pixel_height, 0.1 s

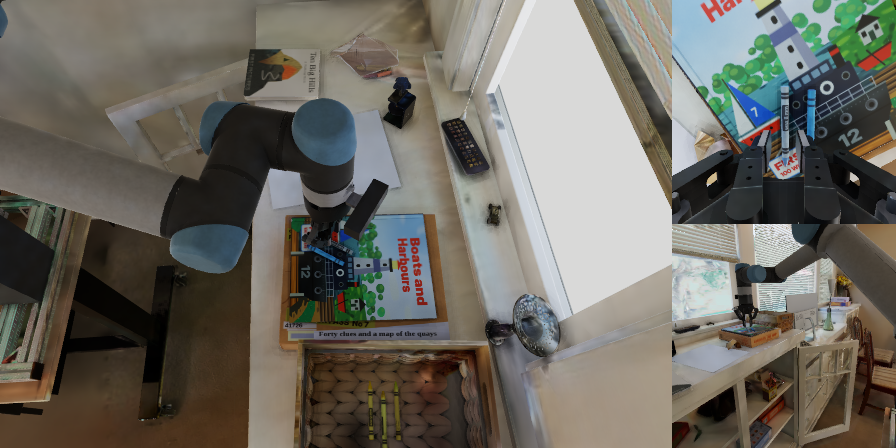R -18 693 334, 0 100 0, -50 0 -87, 23. Camera 800, -1 89 45, 100 1 0

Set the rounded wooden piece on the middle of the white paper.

R329210132500516499501
